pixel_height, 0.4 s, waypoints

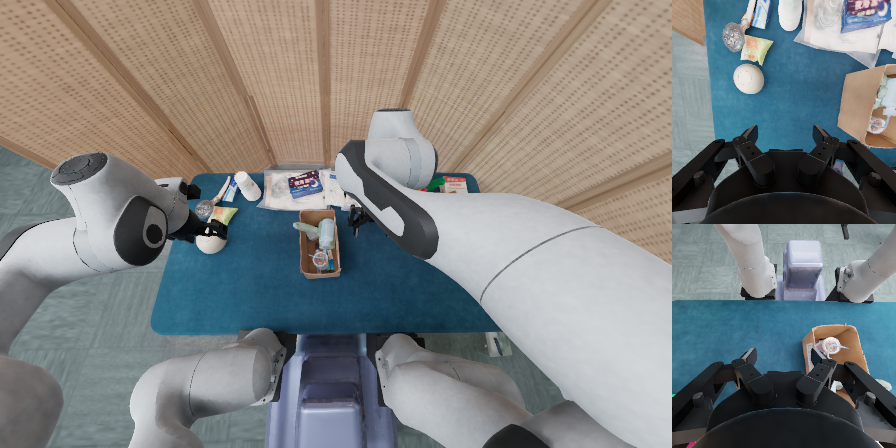R 113 581 199, -1 88 -47, -100 -1 -1, 85. L -362 575 183, 0 100 0, 99 0 11, 85. Camera 865, 1 93 37, 100 -1 0

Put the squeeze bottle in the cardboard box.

R373235282502499499501 L208238290500500500499
